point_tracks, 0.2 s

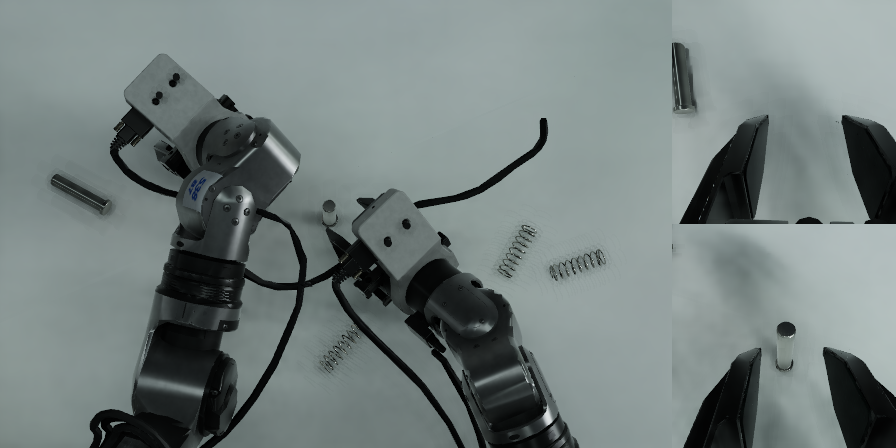R 13 -2 922, -60 -50 62, 72 -68 15, 35. L -140 -85 947, -46 -23 86, 65 -74 16, 42. Camera 969, 0 -20 -98
0: (442.0, 295.1, 0.848)
1: (328.8, 242.8, 0.918)
2: (373.3, 200.4, 0.926)
10: (231.8, 152.4, 0.845)
11: (204.5, 105.5, 0.952)
12: (158.4, 154.9, 0.942)

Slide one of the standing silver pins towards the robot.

0: (422.3, 281.7, 0.871)
1: (313.4, 232.4, 0.942)
2: (356.0, 191.6, 0.950)
10: (182.2, 127.5, 0.844)
11: (175.7, 103.8, 0.961)
12: (132.8, 153.5, 0.951)
